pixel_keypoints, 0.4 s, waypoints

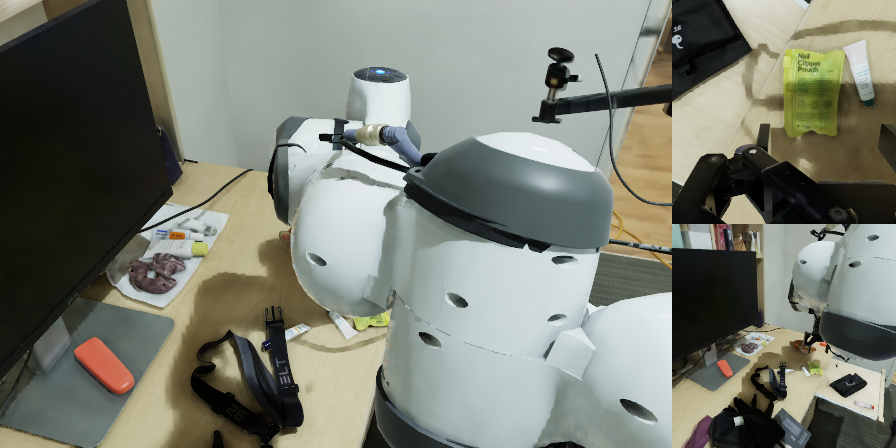R 53 71 978, -1 77 64, -96 16 -21, 80. Camera 779, 0 -77 -64

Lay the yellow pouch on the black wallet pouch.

R534482503561558502501576502
